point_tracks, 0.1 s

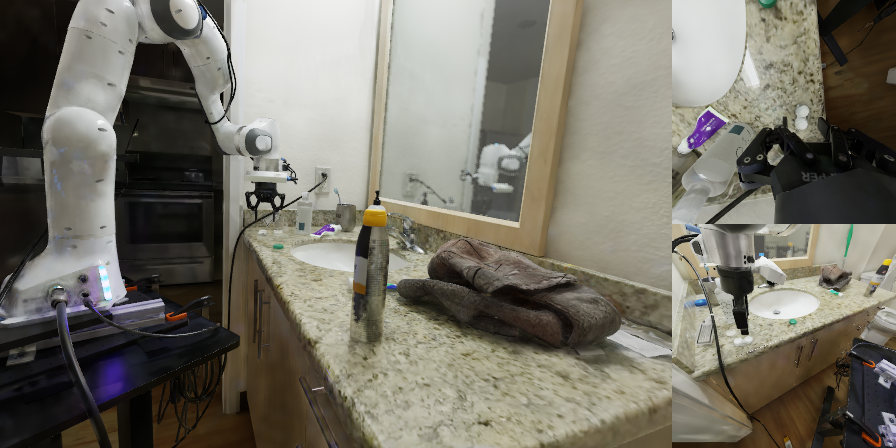R -256 -18 1193, -7 97 23, -99 -5 -12, 59. Camera 242, 5 -99 -15
0: (265.9, 185.8, 1.165)
1: (276.1, 219.5, 1.198)
2: (254.0, 218.4, 1.189)

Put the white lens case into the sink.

0: (264.2, 184.3, 1.167)
1: (274.8, 217.8, 1.201)
2: (252.6, 217.1, 1.190)
